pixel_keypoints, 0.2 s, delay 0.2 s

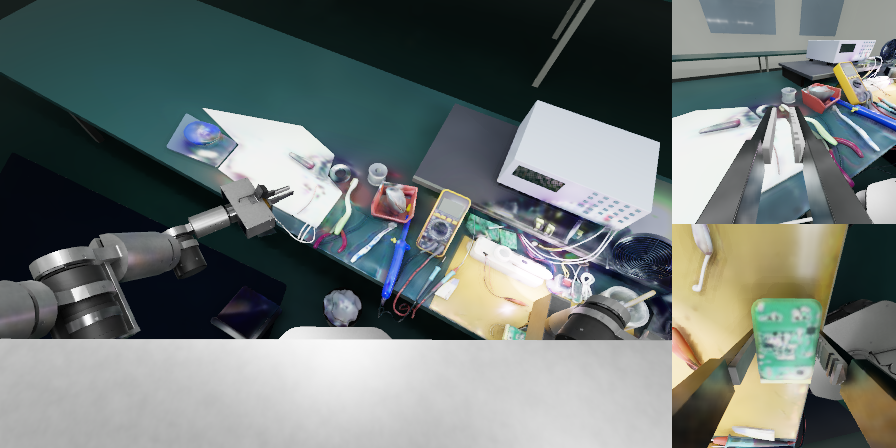R 461 288 803, 0 47 88, -46 78 -42, 42. L -130 -87 851, 80 -39 45, 57 72 -39, 12. Base. Camera 869, 0 -47 -88

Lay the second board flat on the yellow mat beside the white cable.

R709658504685651506678692500 L410476500454456502450446498 B500500500
